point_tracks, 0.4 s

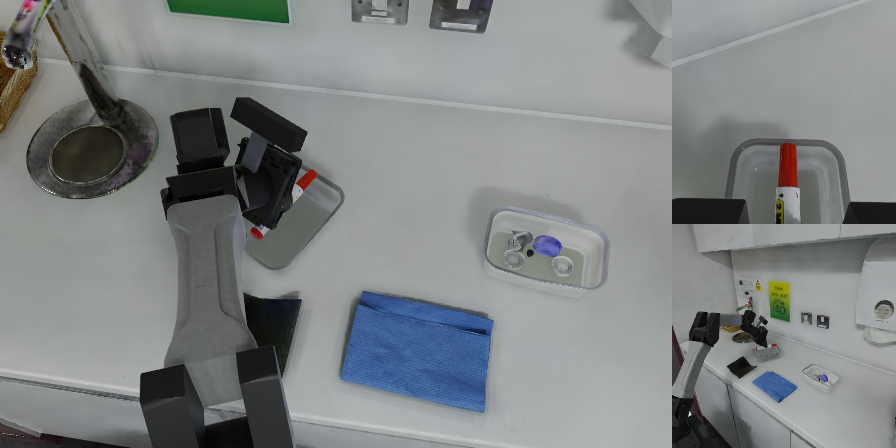R -78 -31 785, 46 -20 86, 80 52 -31, 15. Camera 750, 0 -50 -86
0: (228.4, 218.8, 0.681)
1: (271.8, 196.3, 0.790)
2: (290.9, 208.8, 0.779)

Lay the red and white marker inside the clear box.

0: (234.3, 234.8, 0.716)
1: (279.2, 213.5, 0.822)
2: (289.6, 220.4, 0.816)
